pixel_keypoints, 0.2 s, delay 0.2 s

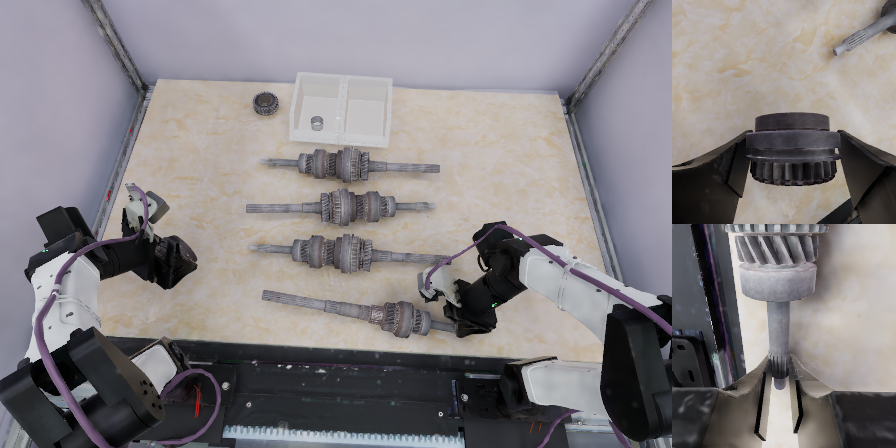R 242 205 818, -47 59 65, 7 -72 69, 17. L -310 57 803, 52 -24 82, 81 45 -38, 83. Camera 840, 0 -46 -89

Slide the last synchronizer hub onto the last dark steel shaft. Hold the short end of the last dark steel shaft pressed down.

R665612505621659515619646500 L265540378351544381328494379
